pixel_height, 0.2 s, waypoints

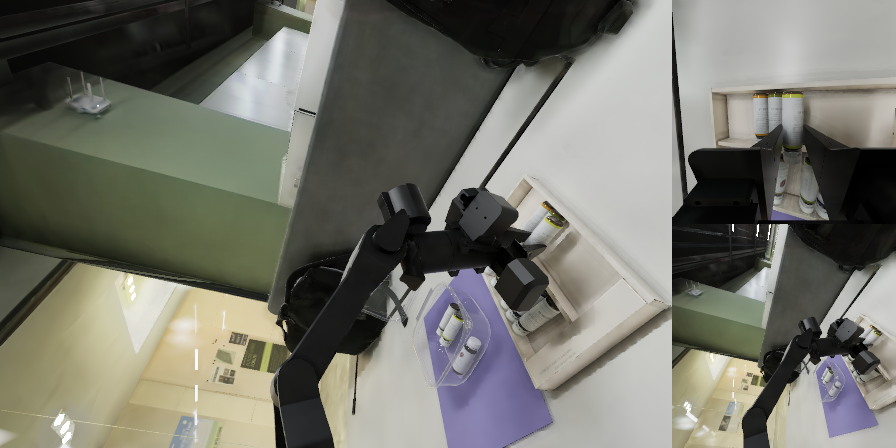R -151 345 397, 26 94 21, -13 25 -96, 20. Camera 390, -45 13 88, 29 96 0

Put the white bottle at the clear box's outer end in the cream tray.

R535244039499500500493
